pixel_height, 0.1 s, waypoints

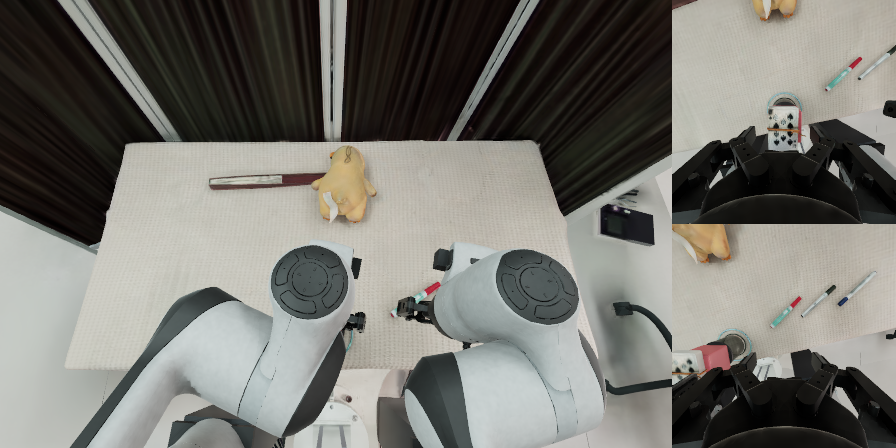R 183 629 61, 1 100 1, 98 0 -22, 85. L -15 634 65, 1 100 0, 98 -1 -22, 85. Camera 848, 1 93 36, 100 -2 0

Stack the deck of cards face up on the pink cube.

R434320219499499501499 L303309241500503501501
